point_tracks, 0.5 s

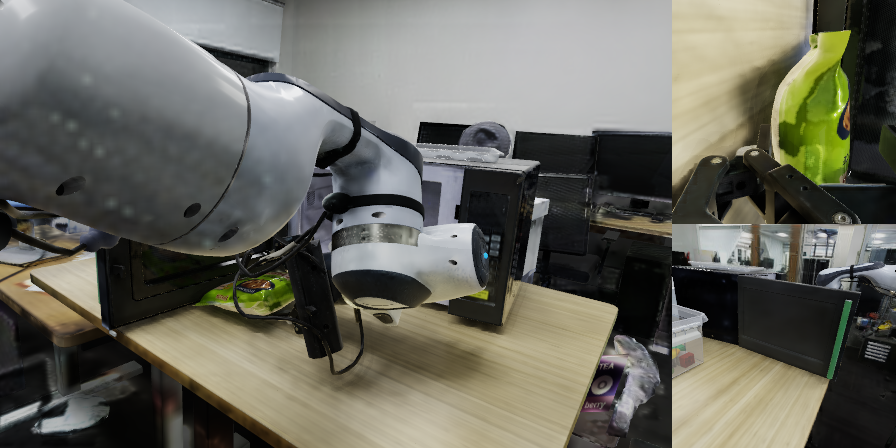R -101 100 691, -75 19 63, -24 -97 1, 80. Camera 311, 5 -97 -23
0: (328.2, 279.3, 0.615)
1: (278.9, 319.1, 0.690)
2: (263.6, 256.9, 0.691)

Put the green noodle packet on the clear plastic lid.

0: (321.9, 276.5, 0.631)
1: (273.8, 314.8, 0.706)
2: (259.3, 254.1, 0.706)
